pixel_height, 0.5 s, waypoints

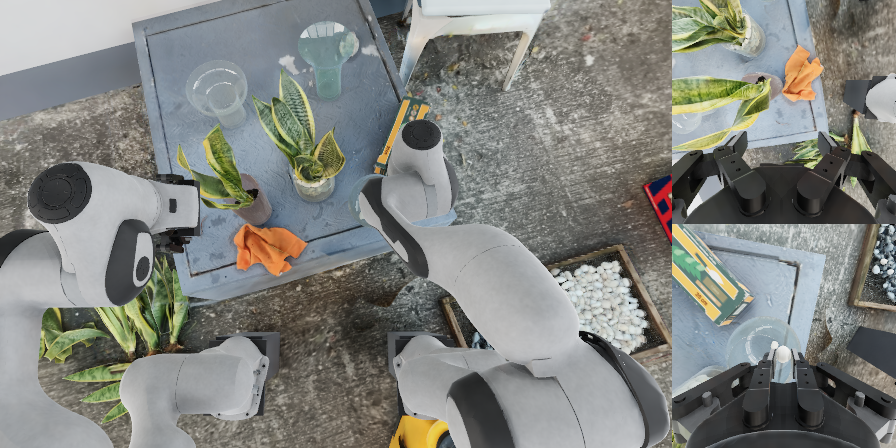R 149 888 318, 3 100 2, 44 0 -90, 19. L -316 673 196, -2 98 20, 2 20 -98, 85. Camera 1394, -2 97 26, 100 2 0

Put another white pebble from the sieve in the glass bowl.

R378190477498500503482
